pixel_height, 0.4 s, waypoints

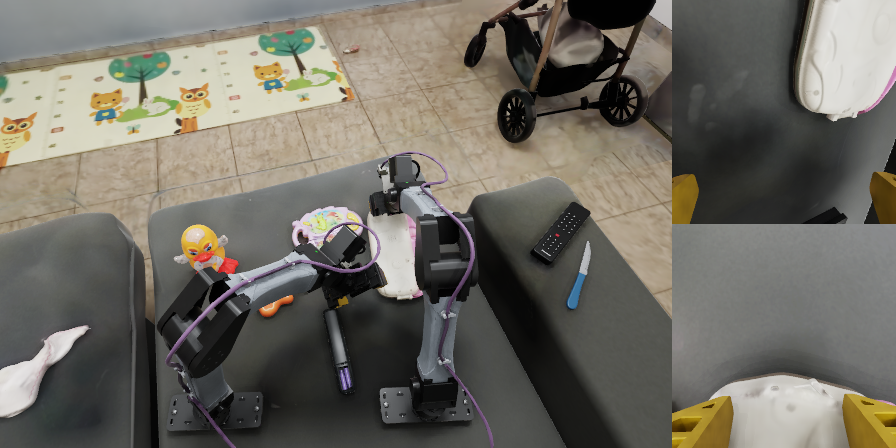R 158 884 636, -9 86 50, 98 -1 20, 55. L 73 853 356, 51 86 8, 83 -51 23, 90. Camera 935, 1 84 54, 100 -1 0

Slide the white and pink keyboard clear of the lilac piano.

R394229032477500496501 L368275088506507475501
